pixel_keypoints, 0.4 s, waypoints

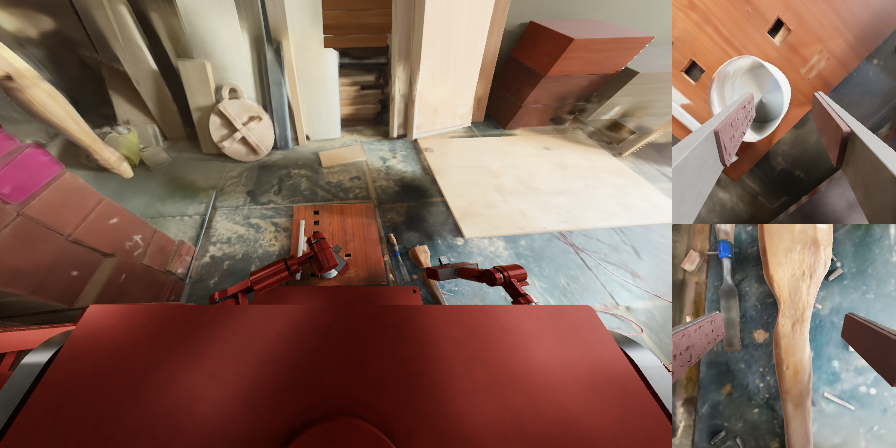R 429 197 845, -8 14 99, 99 -11 10, 94. L -9 161 784, 15 39 91, 73 58 -37, 45. Base. Camera 928, 0 -53 -85

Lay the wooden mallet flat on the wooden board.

R613576507584573507607567506 L493546501503563503493551497 B500500500
